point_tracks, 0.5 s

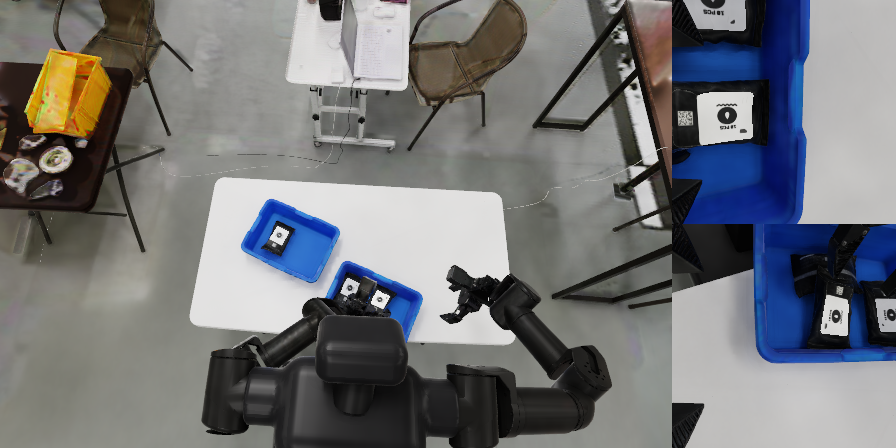R 365 272 1373, -42 33 84, 41 -76 50, 104. L 137 283 1437, 40 -2 91, 84 39 -37, 104. Camera 1507, 1 -37 -93
0: (468.0, 297.8, 1.272)
1: (438.4, 320.3, 1.342)
2: (448.4, 288.8, 1.404)
10: (362.9, 310.8, 1.327)
11: (390.0, 311.7, 1.414)
12: (359.4, 295.6, 1.460)

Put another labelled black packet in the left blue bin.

0: (468.0, 297.9, 1.272)
1: (438.3, 320.3, 1.342)
2: (448.3, 288.9, 1.404)
10: (363.3, 312.2, 1.332)
11: (390.4, 313.3, 1.419)
12: (359.8, 297.2, 1.464)
